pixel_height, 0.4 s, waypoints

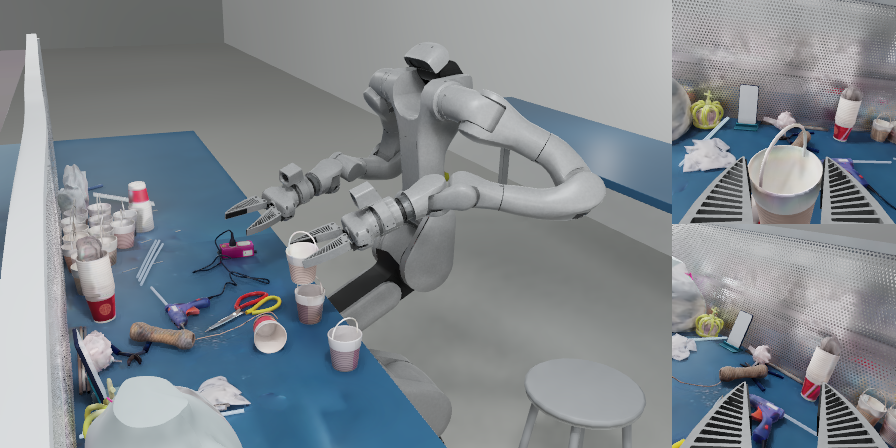R -246 621 1714, -68 17 -71, -72 -30 62, 72. L -75 608 1477, -90 31 -30, -35 -11 93, 78. Base. Camera 818, 0 34 94, 100 0 0

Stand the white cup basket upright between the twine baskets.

R240222196500500500501 L321269179488493502498 B500500500
